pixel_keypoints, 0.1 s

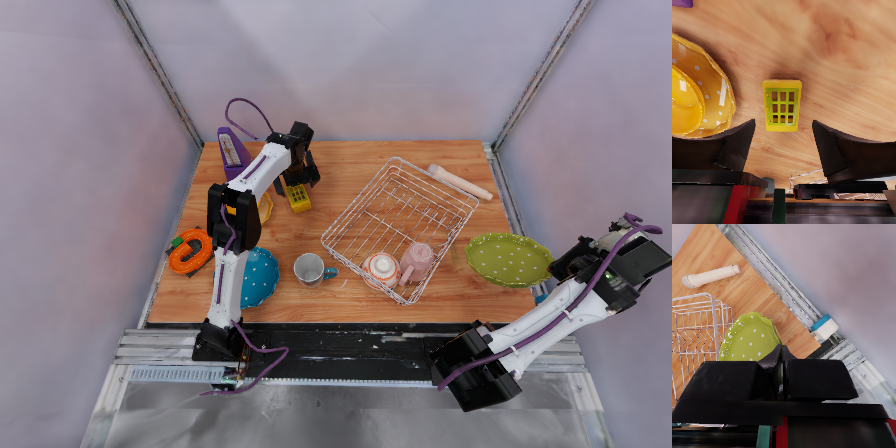R 507 93 680, 41 -20 89, 74 65 -20, 4. L -128 -120 979, -13 15 98, 93 -33 18, 91. Camera 855, -2 -51 -86

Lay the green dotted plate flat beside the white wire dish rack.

R741595517718545505724552511 L461428493475437493446451495
